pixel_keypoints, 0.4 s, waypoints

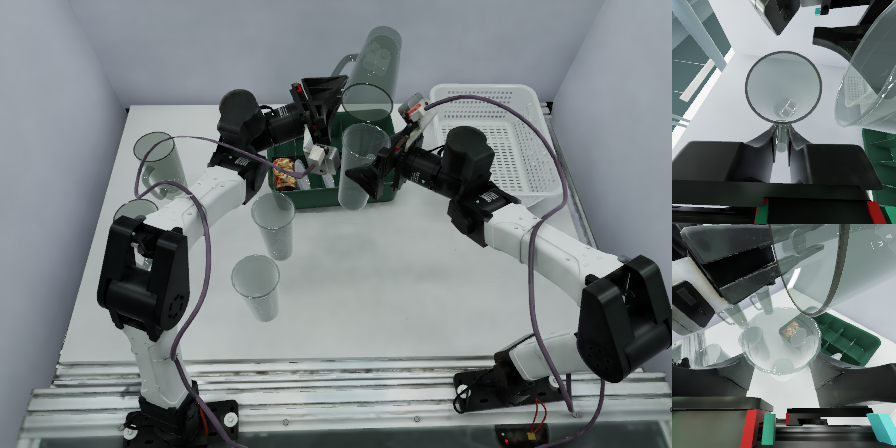R 50 -118 850, -83 -43 35, 55 -62 56, 79. L 13 -235 808, 94 -35 1, 18 52 83, 13. Camera 928, 1 -54 -84

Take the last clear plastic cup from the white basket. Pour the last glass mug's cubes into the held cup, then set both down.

R587442500514424502540382498 L442329493510301486509290497
